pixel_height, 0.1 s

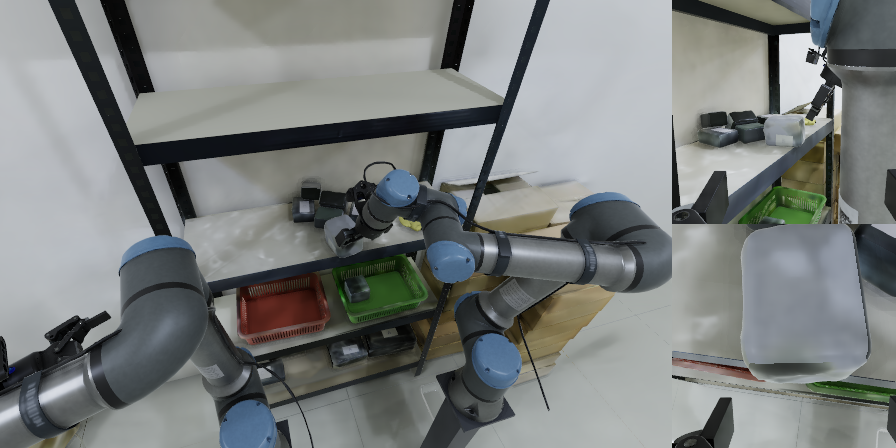R 63 652 690, -22 88 42, 91 3 42, 87. L -420 580 364, 77 -7 64, 64 0 -77, 88. Camera 729, 0 65 76, 100 -1 0

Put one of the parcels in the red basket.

R355223129503495498501 L116330149500500500500
